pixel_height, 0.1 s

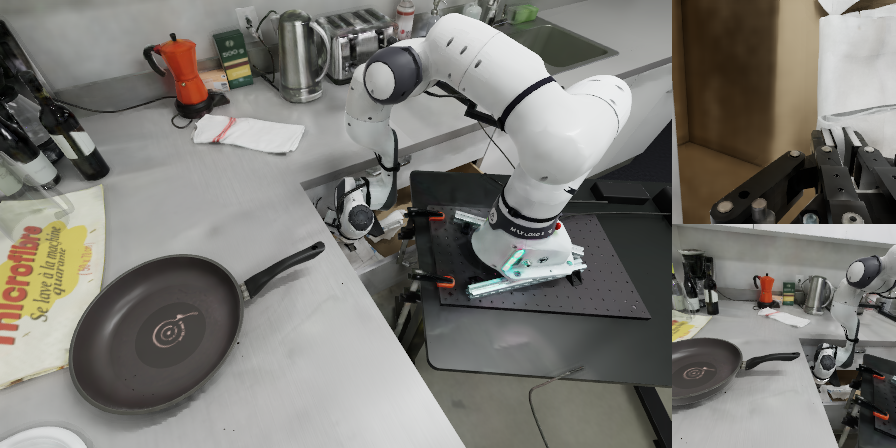R 22 998 756, -14 88 46, 44 47 -77, 11. Camera 1100, 0 77 64, 100 0 0

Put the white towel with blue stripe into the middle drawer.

R341242090497503503489
